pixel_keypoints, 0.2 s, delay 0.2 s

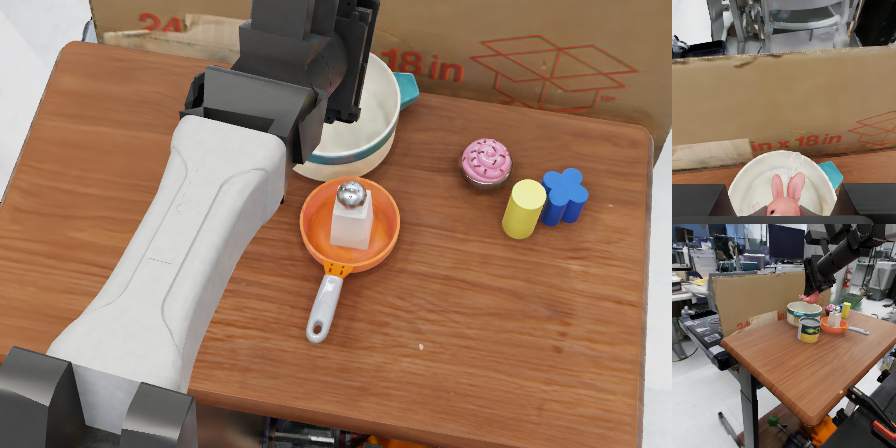R -6 -124 844, 23 -40 89, 96 25 -13, 25. Camera 798, 0 -46 -89

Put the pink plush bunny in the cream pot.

R460380554472316549512330551
